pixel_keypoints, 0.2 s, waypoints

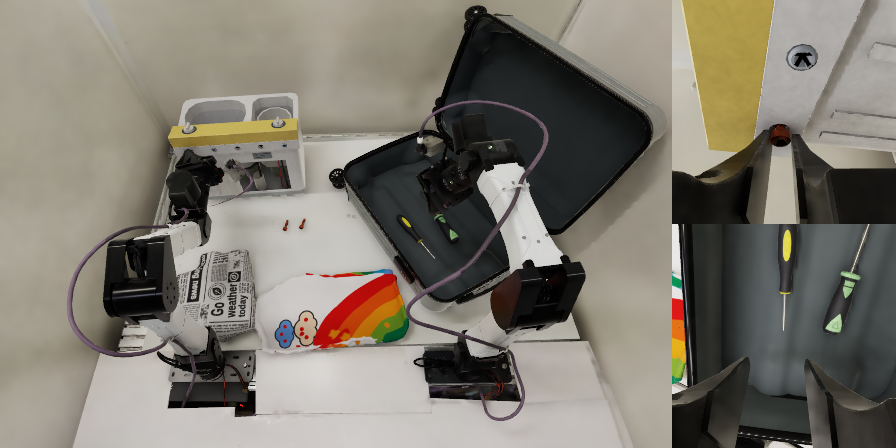R 243 -47 872, -25 17 95, 81 -50 30, 42. L -381 -180 965, -8 -84 54, 24 51 82, 13. Camera 949, -2 -53 -85

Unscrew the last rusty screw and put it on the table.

R631452500592480500611461500 L350454498360403491353398506
